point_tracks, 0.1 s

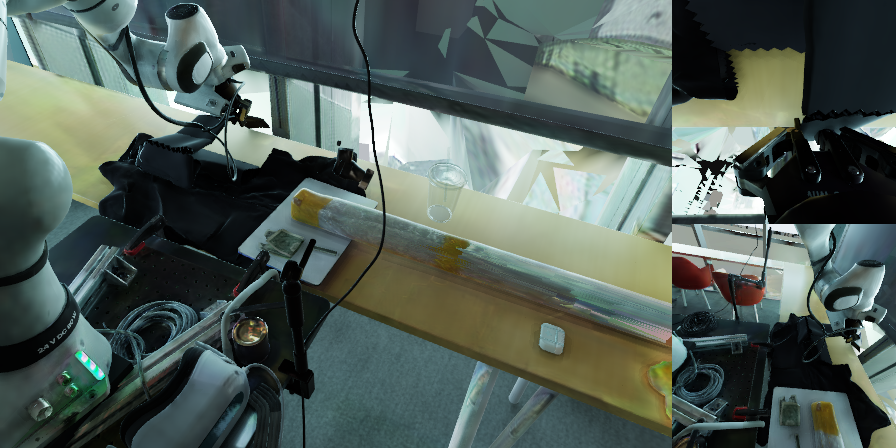R -261 -275 1272, 15 47 87, -90 -29 32, 22. Camera 745, 0 -74 -67
0: (221.9, 88.4, 1.168)
1: (244.9, 122.5, 1.265)
2: (231.7, 118.9, 1.279)

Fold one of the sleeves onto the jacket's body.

0: (219.5, 55.5, 1.129)
1: (240.0, 92.2, 1.230)
2: (233.4, 90.7, 1.236)
